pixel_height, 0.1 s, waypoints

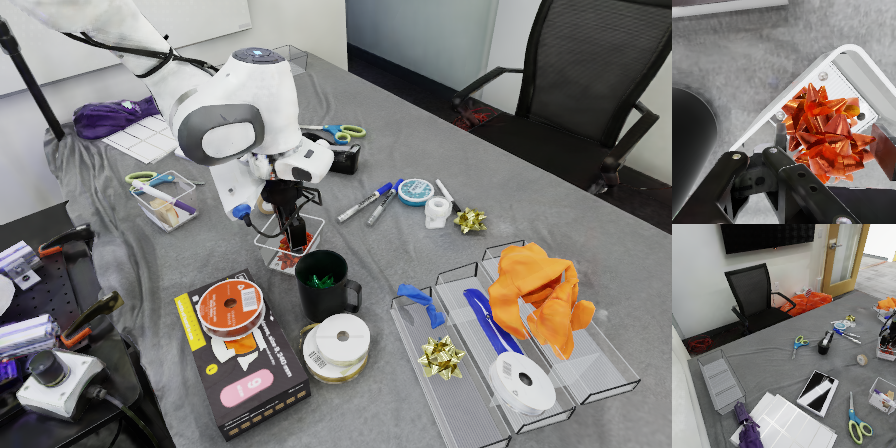R -113 554 568, 0 100 0, -38 0 92, 64. Camera 609, -4 67 74, 100 5 0

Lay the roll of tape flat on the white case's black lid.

R290240056500500500501
